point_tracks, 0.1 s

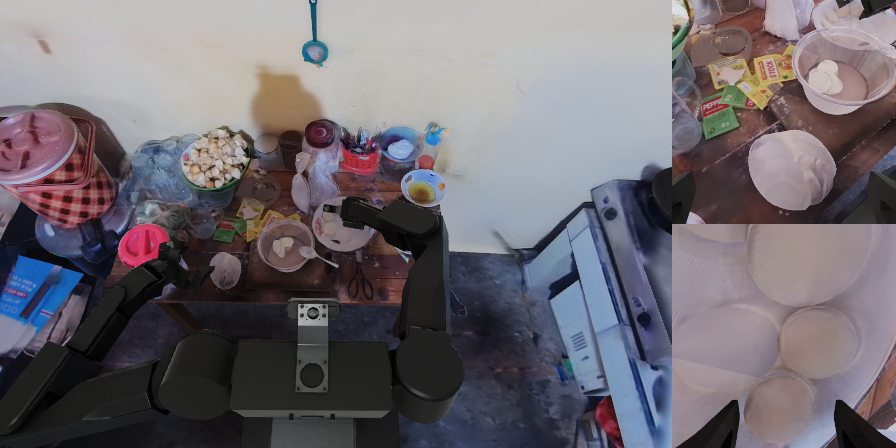R 81 -32 1400, 22 6 97, 16 -99 3, 55. L -374 95 1089, 48 -27 83, 80 52 -29, 99. Camera 1219, 1 -51 -86
0: (353.1, 211.7, 1.283)
1: (357.4, 225.5, 1.399)
2: (360.9, 204.3, 1.401)
10: (160.4, 275.7, 0.989)
11: (213.6, 271.3, 1.072)
12: (182.7, 247.1, 1.107)

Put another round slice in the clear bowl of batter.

0: (353.2, 212.8, 1.284)
1: (357.9, 225.8, 1.400)
2: (361.0, 206.2, 1.402)
10: (160.5, 275.7, 0.989)
11: (213.6, 271.3, 1.072)
12: (182.8, 247.2, 1.107)
